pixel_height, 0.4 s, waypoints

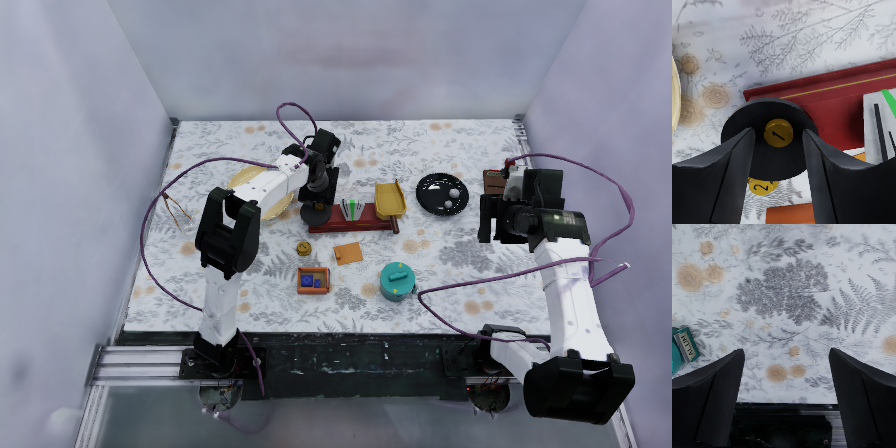R 345 778 419, -1 82 57, 100 1 -1, 69. L -62 895 582, 7 93 37, 98 0 -19, 39. Camera 968, -2 87 50, 100 2 0

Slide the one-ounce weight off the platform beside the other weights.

R497232191500500500501 L319202071500500500500
